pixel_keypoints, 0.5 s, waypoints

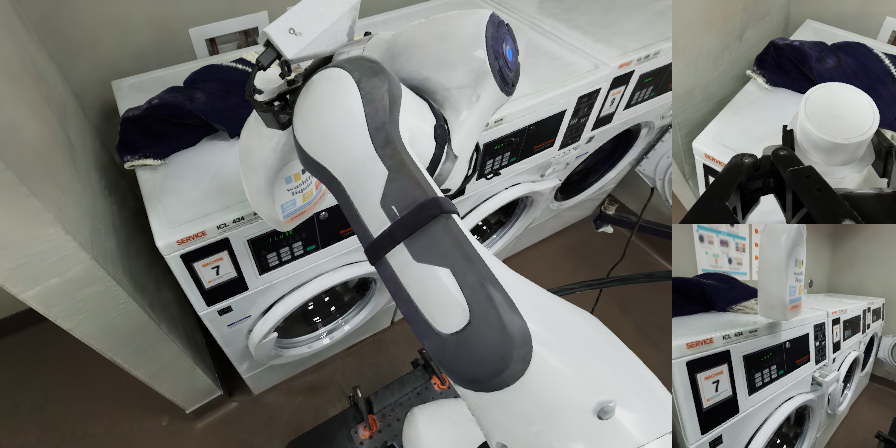R -93 -187 564, -69 -13 72, 58 -70 43, 54. Camera 641, 0 -60 -80

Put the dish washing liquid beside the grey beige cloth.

R402243624359272623375259594
